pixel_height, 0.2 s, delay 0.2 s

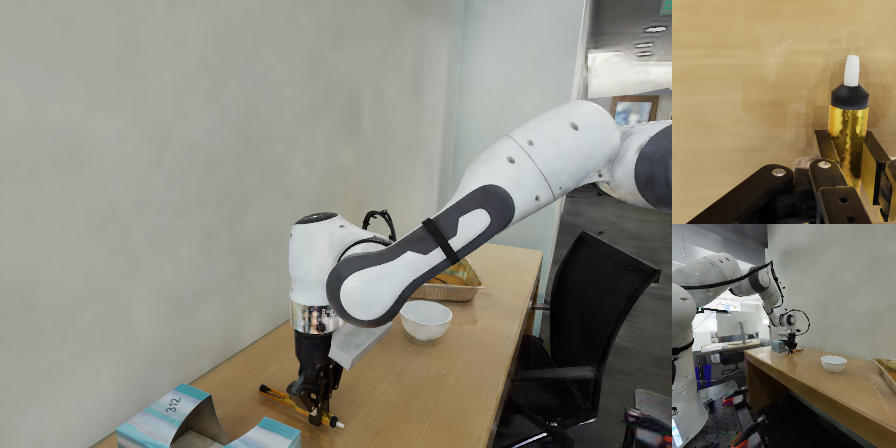R -25 475 590, 2 100 -2, -57 0 -82, 19. Camera 499, 0 23 97, 100 -1 0

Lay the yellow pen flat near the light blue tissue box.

R313417016502499502481
